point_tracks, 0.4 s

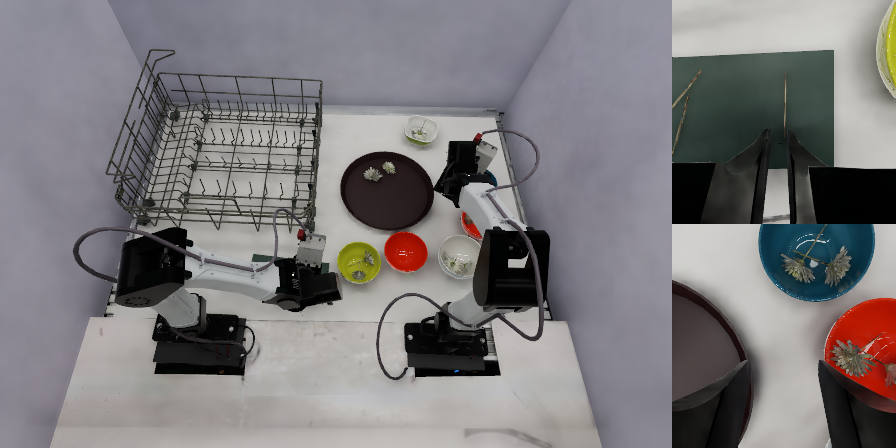R 324 -86 1033, 38 -15 91, 82 52 -26, 56. L -76 143 979, 7 -23 97, 98 17 -3, 13. Camera 976, 2 -47 -88
0: (451.9, 195.8, 0.924)
1: (444.1, 185.0, 1.043)
2: (469.6, 199.1, 1.023)
10: (298.4, 300.1, 0.863)
11: (312.6, 281.4, 0.979)
12: (300.0, 279.1, 0.980)

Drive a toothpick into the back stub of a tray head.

0: (449.3, 189.4, 0.936)
1: (426.7, 177.3, 1.051)
2: (454.6, 181.8, 1.049)
10: (298.4, 300.1, 0.863)
11: (312.6, 281.5, 0.979)
12: (299.9, 279.2, 0.980)
